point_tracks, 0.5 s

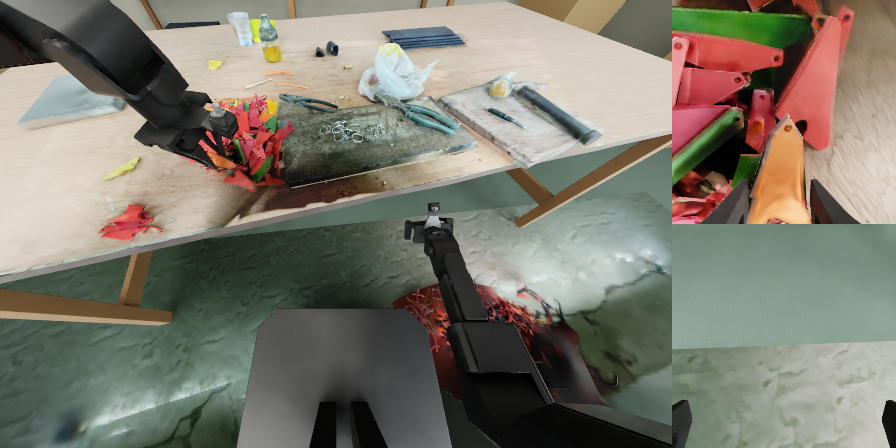R 306 -9 665, 10 -45 89, 99 -7 -15, 99. L -227 -124 352, 10 37 93, -29 90 -32, 31. Base. Camera 280, 0 -50 -86
0: (434.9, 239.1, 0.558)
1: (404.9, 222.8, 0.674)
2: (440.4, 220.2, 0.656)
10: (150.2, 93.3, 0.241)
11: (208.0, 168.7, 0.344)
12: (221.6, 147.5, 0.361)
base: (0.000, 0.000, 0.000)

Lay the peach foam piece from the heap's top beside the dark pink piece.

0: (434.9, 239.1, 0.558)
1: (404.8, 222.8, 0.674)
2: (440.5, 220.2, 0.656)
10: (142.0, 82.6, 0.231)
11: (204.8, 161.9, 0.336)
12: (217.3, 142.5, 0.350)
